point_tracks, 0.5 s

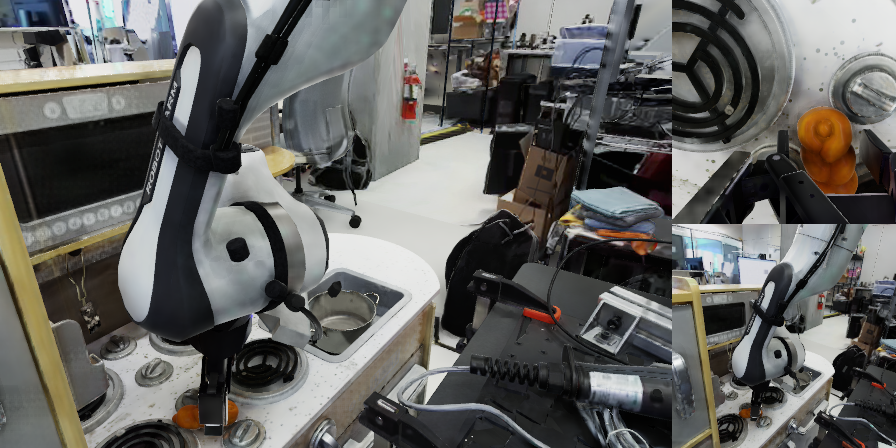R -152 239 583, -12 91 39, 11 40 -91, 56. Camera 471, 0 -92 -40
0: (219.4, 333.6, 0.536)
1: (221.4, 388.7, 0.618)
2: (213.6, 435.0, 0.548)

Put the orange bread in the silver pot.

0: (218.8, 333.3, 0.536)
1: (218.7, 400.5, 0.598)
2: (215.3, 420.4, 0.568)
